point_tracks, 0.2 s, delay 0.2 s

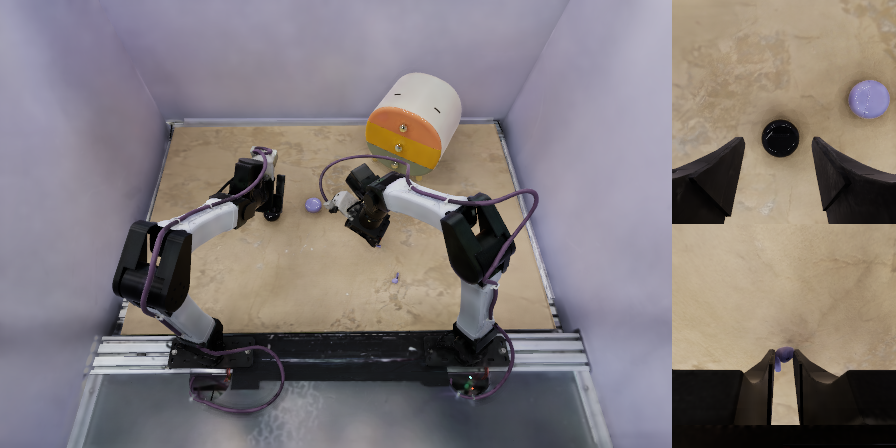R 101 43 1015, -17 42 89, 45 -77 45, 18. L -190 -70 1033, 13 -29 95, 99 15 -9, 65. Camera 950, 0 -49 -87
0: (385.5, 220.7, 0.909)
1: (370.1, 245.0, 1.007)
2: (375.6, 234.1, 1.024)
10: (253.4, 209.8, 0.920)
11: (282.8, 201.2, 1.030)
12: (253.4, 196.9, 1.037)

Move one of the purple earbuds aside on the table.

0: (381.5, 227.6, 0.923)
1: (365.6, 250.7, 1.020)
2: (365.8, 244.2, 1.030)
10: (253.4, 209.9, 0.920)
11: (282.8, 201.3, 1.030)
12: (253.2, 197.0, 1.037)
